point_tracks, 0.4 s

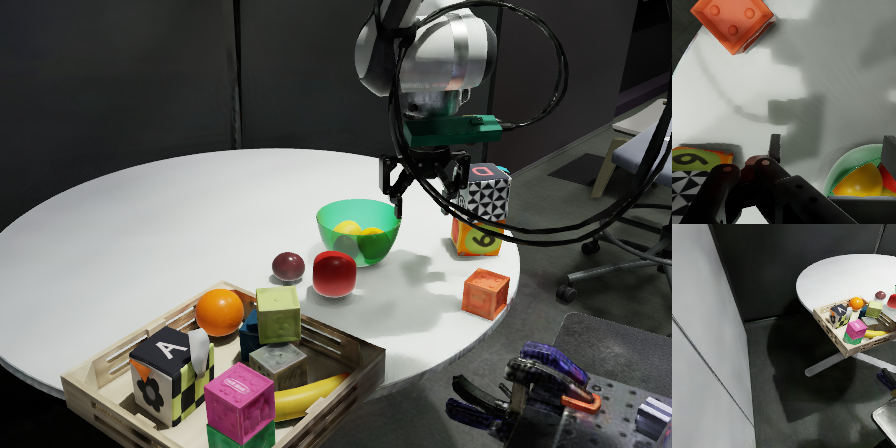R 138 -17 1034, 1 91 42, -98 8 -17, 75. Camera 570, 0 -90 -44
0: (425.8, 141.9, 0.984)
1: (450.0, 211.3, 1.042)
2: (393.4, 216.0, 1.026)

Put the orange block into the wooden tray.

0: (492.6, 177.1, 0.930)
1: (499.9, 238.1, 1.019)
2: (467.4, 262.8, 0.947)
